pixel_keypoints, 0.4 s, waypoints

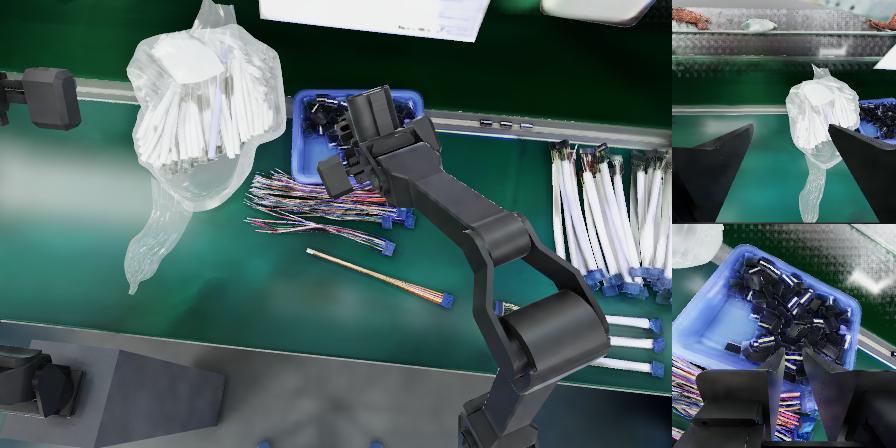R 62 -119 784, -5 -26 96, 91 -40 -6, 19. L -368 -173 568, 10 -45 89, 99 11 -6, 86. Camera 738, 0 -36 -93

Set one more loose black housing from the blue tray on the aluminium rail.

R549405474529397478548384478 L130322500244295500158284500
